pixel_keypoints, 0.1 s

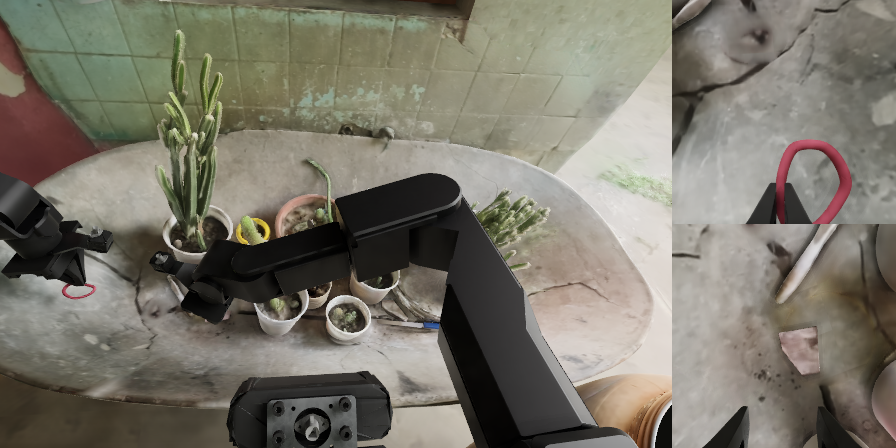R -228 145 631, -37 48 79, 30 -75 60, 34. L -440 95 588, 7 71 70, 4 70 -71, 4. Camera 720, 8 -65 -76

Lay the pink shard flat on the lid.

R400583594377642562391596575 L195511500241590503246577497
